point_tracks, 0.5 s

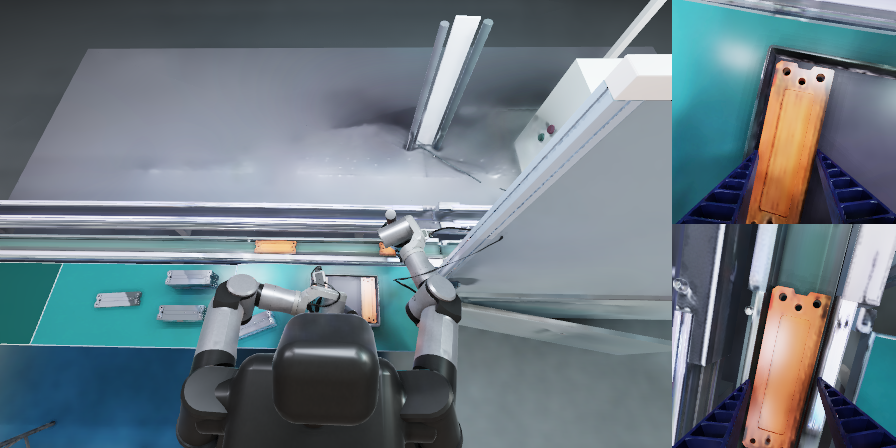R 260 98 1277, 27 23 93, 22 93 -30, 64. L -58 280 1184, -17 6 98, 97 -15 18, 56. Camera 1222, -2 -43 -90
0: (397.7, 243.0, 1.165)
1: (397.6, 238.5, 1.290)
2: (403.4, 258.3, 1.265)
10: (325.0, 305.1, 1.066)
11: (330.4, 297.0, 1.191)
12: (310.5, 300.9, 1.177)

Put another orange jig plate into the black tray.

0: (397.6, 243.3, 1.173)
1: (397.4, 238.6, 1.297)
2: (403.3, 258.6, 1.272)
10: (324.7, 305.1, 1.072)
11: (324.7, 298.1, 1.193)
12: (315.6, 300.0, 1.186)
